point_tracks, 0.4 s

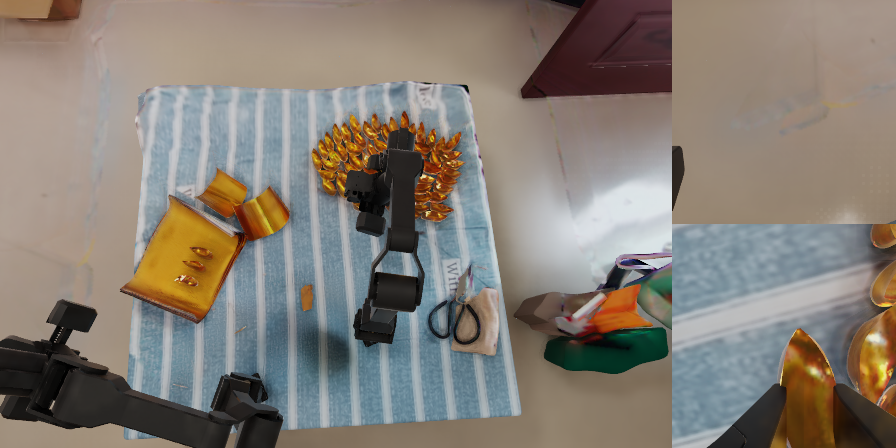R 67 -49 1010, -34 24 91, 19 -93 31, 15. L -516 216 730, -72 -7 69, 34 -90 26, 86. Camera 1062, 0 -27 -96
0: (386.1, 188.1, 0.901)
1: (362.6, 210.4, 1.005)
2: (365.0, 197.2, 1.016)
10: (59.8, 368.4, 0.647)
11: (57.3, 318.0, 0.744)
12: (25.5, 377.3, 0.716)

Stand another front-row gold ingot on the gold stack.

0: (353.8, 173.8, 0.905)
1: (336.2, 198.9, 1.009)
2: (339.2, 185.6, 1.021)
10: (59.7, 368.4, 0.647)
11: (57.2, 318.1, 0.744)
12: (25.4, 377.4, 0.716)
